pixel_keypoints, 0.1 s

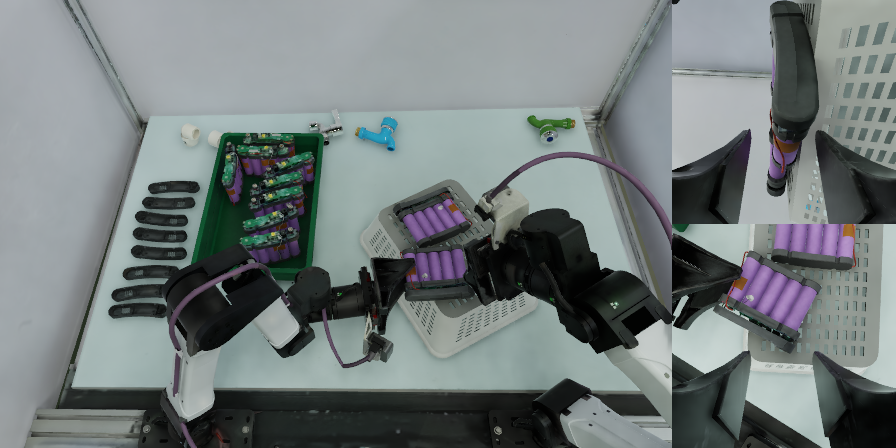R 230 68 806, -37 -22 90, 86 -45 24, 50. L 129 93 931, 99 -14 5, 4 60 80, 52. Camera 963, -6 -54 -84

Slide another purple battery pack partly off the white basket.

R700604500628581500663549500 L508588503571589501574561505
